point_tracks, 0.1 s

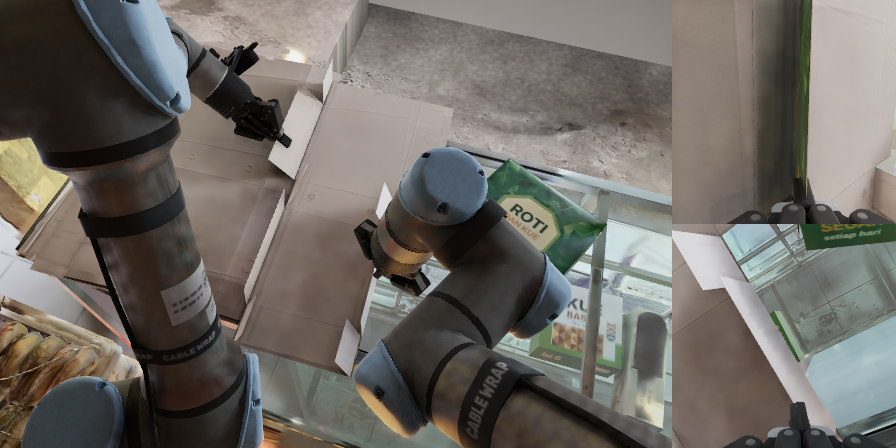R 68 71 765, -11 35 93, 67 71 -19, 1. L -100 -162 992, 69 52 51, 68 -21 -71, 2. Camera 811, 0 -52 -86
0: (399.7, 246.2, 0.653)
1: (376.7, 266.0, 0.767)
2: (386.3, 276.2, 0.763)
10: (236.4, 101.6, 0.931)
11: (288.1, 139.4, 0.984)
12: (281.3, 142.9, 1.000)

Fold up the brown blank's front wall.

0: (401.5, 264.7, 0.635)
1: (376.3, 276.7, 0.750)
2: (384.2, 287.9, 0.747)
10: (236.3, 101.5, 0.931)
11: (287.8, 139.4, 0.985)
12: (281.6, 142.7, 0.999)
